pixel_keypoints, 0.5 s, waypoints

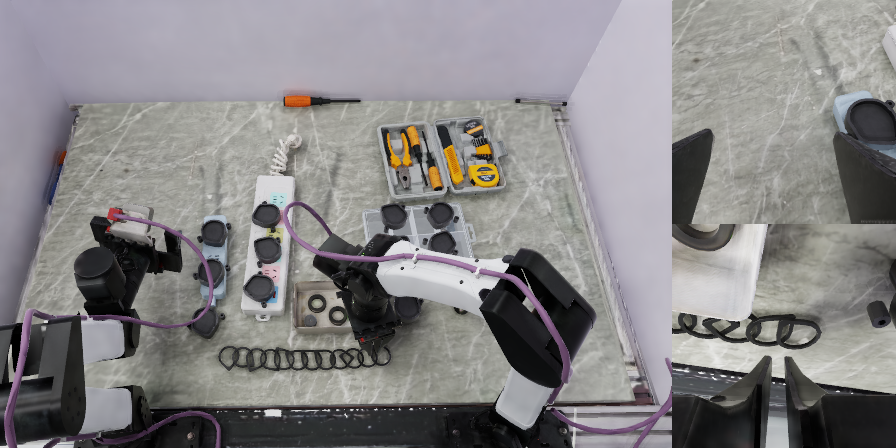R 62 212 961, -2 53 85, 96 -24 17, 10. L -333 10 1000, 12 -75 65, 98 18 3, 88. Camera 976, 1 -51 -86

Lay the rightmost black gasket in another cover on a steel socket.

R541649505529688506542682505 L295589500348516500289501500
